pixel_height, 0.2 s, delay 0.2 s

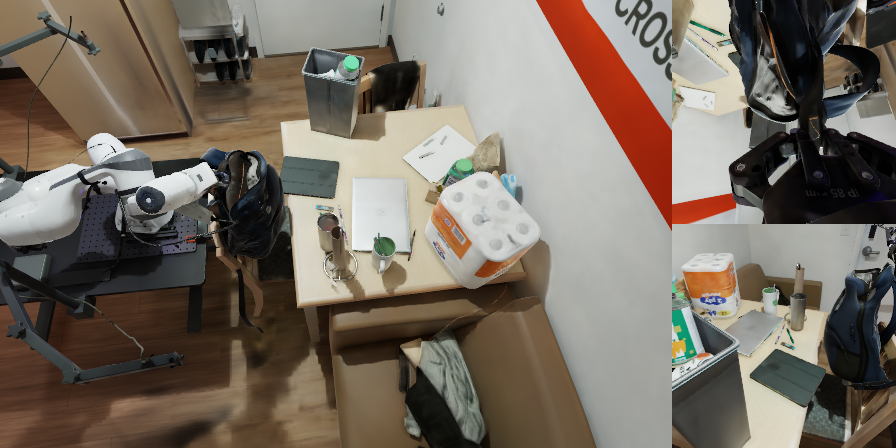R -355 1084 744, 26 67 69, -92 -3 38, 16. Camera 1504, 0 89 46, 100 -1 0

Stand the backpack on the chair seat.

R225177395496501497484
